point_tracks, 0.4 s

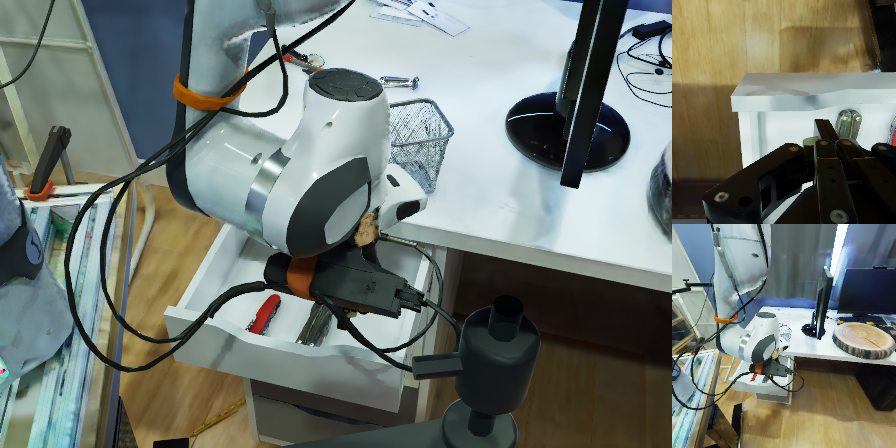R 10 115 920, 1 71 71, -96 -19 20, 1. Camera 708, 0 -73 -68
0: (344.0, 251.4, 0.835)
1: (352.1, 319.7, 0.918)
2: (335.8, 316.1, 0.922)

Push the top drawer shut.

0: (353.0, 336.5, 0.826)
1: (360.8, 389.0, 0.917)
2: (344.9, 385.1, 0.921)
